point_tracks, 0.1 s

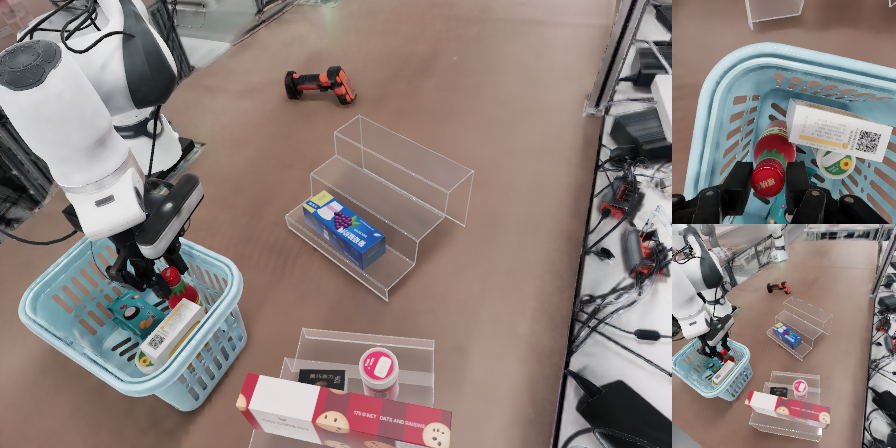R -256 84 715, 13 67 73, -31 72 -62, 27. Camera 734, -12 -66 -74
0: (136.3, 226.5, 0.627)
1: (178.6, 266.5, 0.729)
2: (162.4, 290.8, 0.700)

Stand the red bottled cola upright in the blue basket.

0: (135.1, 225.8, 0.631)
1: (181.5, 261.6, 0.737)
2: (161.1, 293.1, 0.700)
